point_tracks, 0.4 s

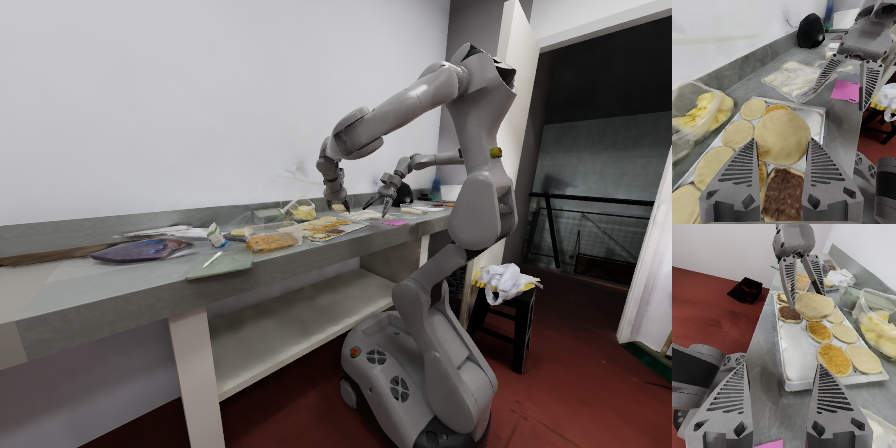R 198 -64 1270, -57 79 -21, -69 -33 65, 118. L 19 -73 1181, 15 50 85, 95 18 -27, 90. Camera 300, 0 -98 -22
0: (385.1, 194.6, 1.294)
1: (383.8, 215.9, 1.225)
2: (363.3, 208.2, 1.314)
10: (336.2, 194.5, 1.079)
11: (350.5, 211.0, 1.166)
12: (329.4, 207.4, 1.196)

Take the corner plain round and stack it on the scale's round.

0: (378.0, 193.4, 1.234)
1: (371.0, 213.8, 1.162)
2: (355.9, 207.5, 1.280)
10: (320.8, 196.1, 1.052)
11: (331.1, 210.9, 1.161)
12: (308.9, 210.6, 1.151)
